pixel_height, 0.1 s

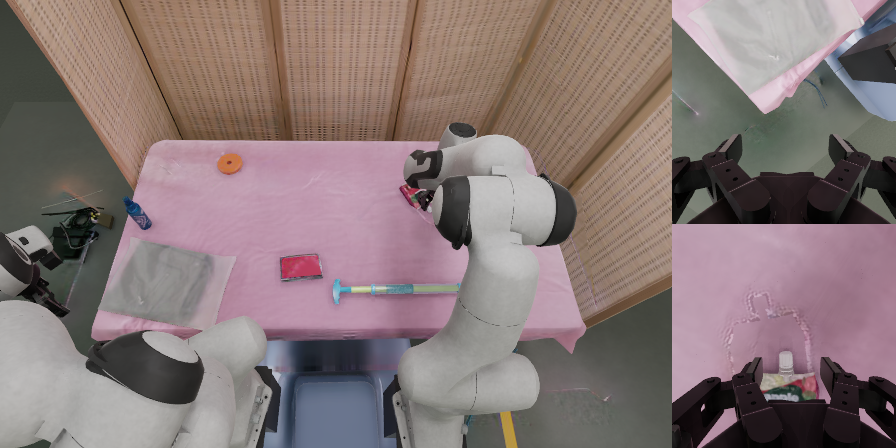R 331 1068 718, -1 100 -1, -88 -1 -48, 55. L -602 840 305, 0 100 0, 73 0 -68, 85. Camera 1131, 1 86 51, 100 -2 0

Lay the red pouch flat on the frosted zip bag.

R431205038501500499492 L053299291500500500501
